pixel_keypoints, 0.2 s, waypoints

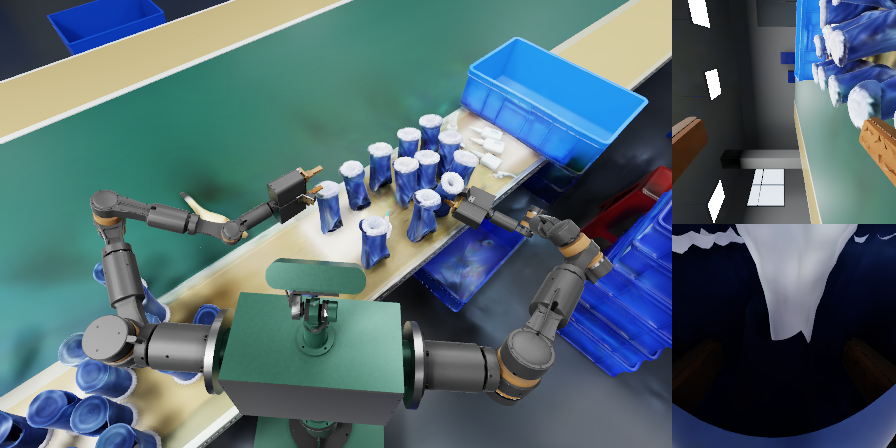R 383 -108 1296, -82 -48 31, 57 -65 49, 56. L -50 -126 1059, 78 -51 37, -2 56 83, 72. Camera 1101, 2 -55 -83

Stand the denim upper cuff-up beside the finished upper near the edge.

R641480503606462508612449499 L447464501482448501481416501
